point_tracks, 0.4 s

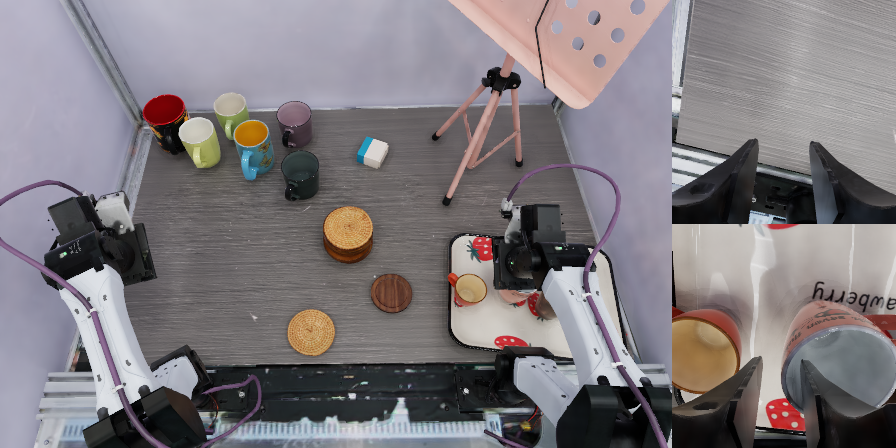R 340 114 929, 2 10 100, 100 -3 -1, 29. L -364 92 853, -11 2 99, 96 -25 12, 38. Camera 951, -2 -50 -86
0: (528.3, 282.5, 0.809)
1: (492.4, 281.0, 0.929)
2: (516.6, 280.4, 0.928)
10: (116.1, 279.7, 0.734)
11: (155.3, 269.3, 0.856)
12: (123.6, 277.6, 0.850)

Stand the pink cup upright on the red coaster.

0: (528.2, 280.8, 0.811)
1: (492.4, 277.6, 0.931)
2: (516.1, 277.0, 0.930)
10: (116.0, 279.6, 0.734)
11: (155.2, 269.2, 0.856)
12: (123.6, 277.5, 0.850)
